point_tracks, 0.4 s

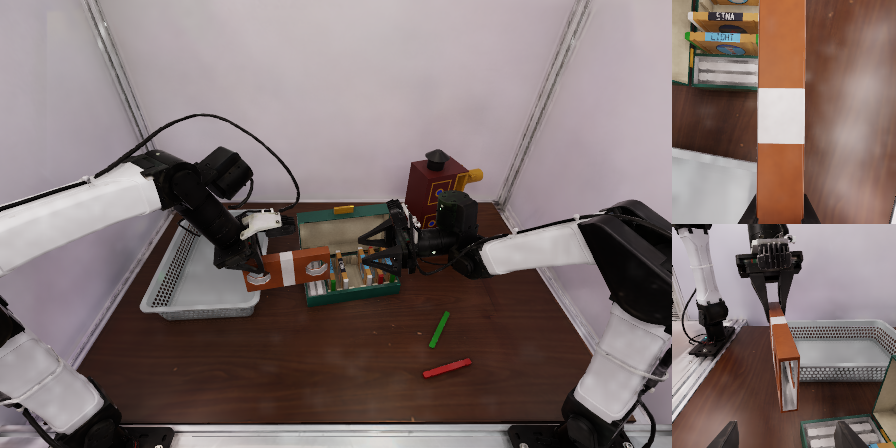R 61 52 643, -99 11 -2, -8 -62 78, 55. L -152 78 621, 39 63 67, 23 64 -73, 21. Camera 659, 0 -77 -63
0: (425.2, 243.0, 0.645)
1: (369.4, 263.0, 0.613)
2: (363.6, 237.5, 0.672)
10: (218.6, 225.7, 0.540)
11: (258.6, 271.9, 0.606)
12: (257.5, 256.5, 0.636)

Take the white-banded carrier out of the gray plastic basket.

0: (411.3, 242.9, 0.642)
1: (356.9, 266.4, 0.604)
2: (349.3, 240.4, 0.662)
10: (218.6, 227.6, 0.537)
11: (259.0, 271.5, 0.606)
12: (259.0, 263.9, 0.621)
